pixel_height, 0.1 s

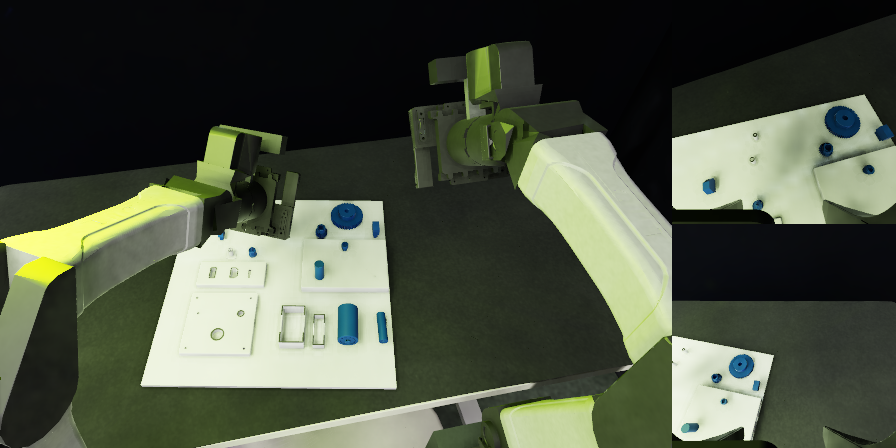R 157 472 495, -15 66 73, 98 1 20, 73. L -114 592 508, 19 67 72, 97 0 -26, 74. Camera 703, 0 76 65, 100 0 0

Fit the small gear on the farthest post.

L286225090499510501500
